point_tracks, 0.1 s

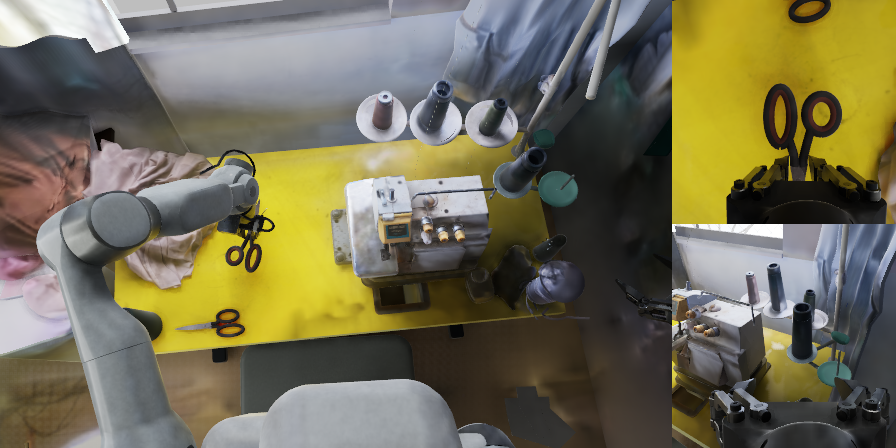R 545 81 976, -43 -49 76, 85 -51 15, 89. L -212 32 1320, -2 38 92, -98 -17 5, 24. Camera 1324, 0 -30 -95
0: (699.7, 309.5, 0.886)
1: (614.0, 284.9, 0.968)
2: (660.3, 253.1, 0.984)
10: (242.5, 218.0, 1.209)
11: (240.6, 235.5, 1.321)
12: (258.3, 238.7, 1.319)

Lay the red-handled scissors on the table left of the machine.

0: (699.5, 310.5, 0.887)
1: (613.8, 286.7, 0.971)
2: (659.8, 254.9, 0.987)
10: (239.7, 221.9, 1.171)
11: (248.5, 245.7, 1.277)
12: (256.8, 245.0, 1.276)
